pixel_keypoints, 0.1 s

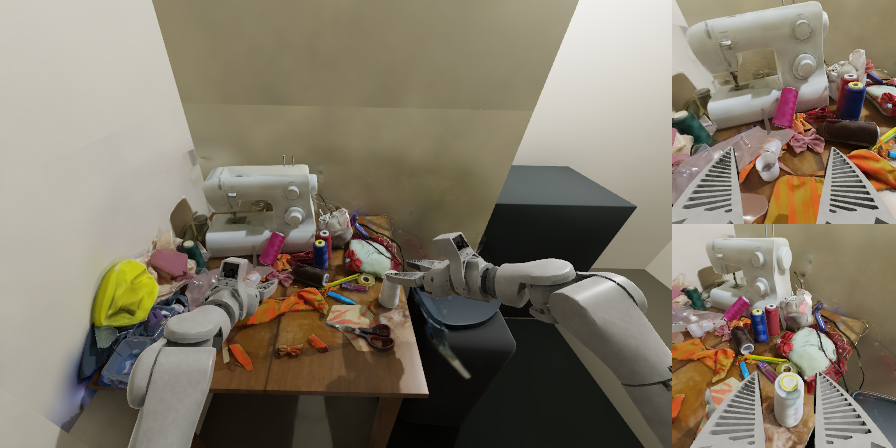R 171 123 717, -50 7 87, 81 -33 49, 71. L -226 150 729, -4 -8 100, 99 16 5, 119. Base. Camera 661, 2 -82 -57

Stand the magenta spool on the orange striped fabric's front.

R601576500551581497577558503 L409592570443586559399570559 B500500500
